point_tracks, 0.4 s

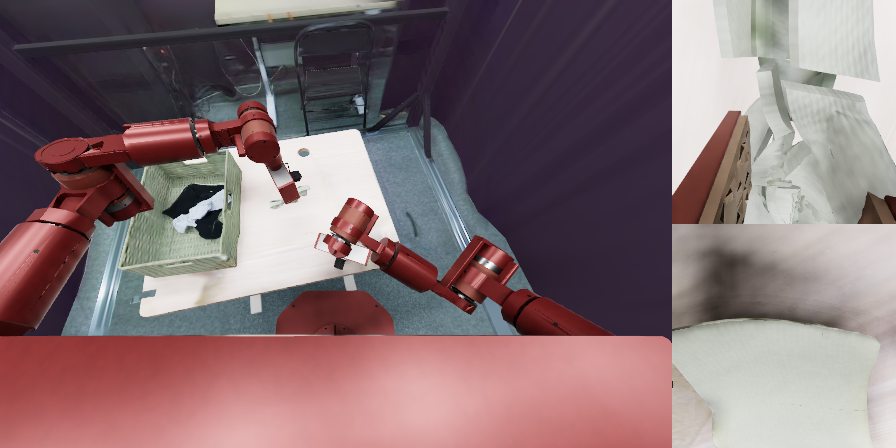R 29 85 717, 9 16 98, -94 -30 14, 69. L -144 -88 694, 4 41 91, 48 79 -38, 21. Base. Head 0 64. Camera 701, 0 -44 -90
0: (342.8, 249.2, 0.599)
1: (358.9, 255.7, 0.711)
2: (332.0, 246.6, 0.723)
10: (277.4, 170.3, 0.585)
11: (291.2, 200.0, 0.686)
12: (285.7, 189.9, 0.702)
base: (0.000, 0.000, 0.000)
head: (0.000, 1.120)

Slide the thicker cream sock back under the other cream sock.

0: (342.8, 249.5, 0.600)
1: (358.9, 255.9, 0.711)
2: (332.1, 246.9, 0.724)
10: (275.2, 170.0, 0.585)
11: (287.8, 197.2, 0.691)
12: (285.3, 192.2, 0.698)
